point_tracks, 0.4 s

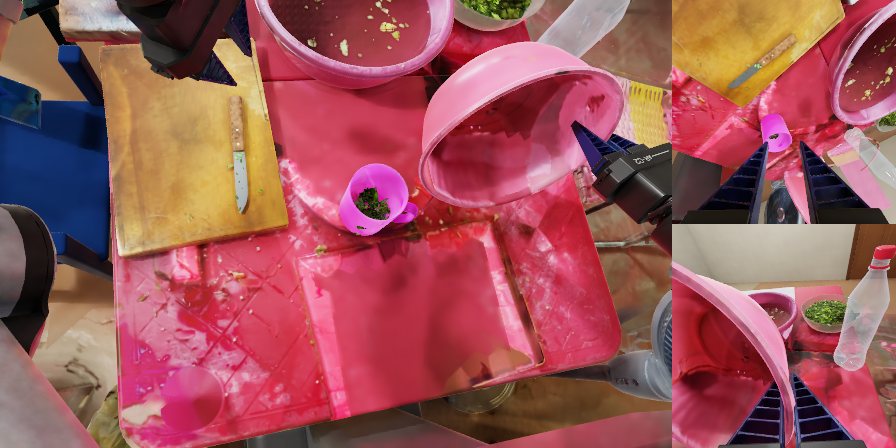R 328 -131 585, -42 -77 48, 89 -27 35, 10. L -110 -176 486, 14 15 98, 44 -90 8, 36. Camera 705, 18 -27 -95
0: (651.2, 191.4, 0.527)
1: (574.0, 127.8, 0.579)
2: (589.6, 123.5, 0.590)
10: (184.1, -7.9, 0.368)
11: (247.9, 42.8, 0.488)
12: (224.8, 86.8, 0.484)

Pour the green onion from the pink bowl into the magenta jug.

0: (654.0, 183.7, 0.535)
1: (574.8, 129.8, 0.602)
2: (584.6, 127.9, 0.610)
10: (184.1, -7.9, 0.368)
11: (247.9, 42.8, 0.488)
12: (224.9, 86.6, 0.484)
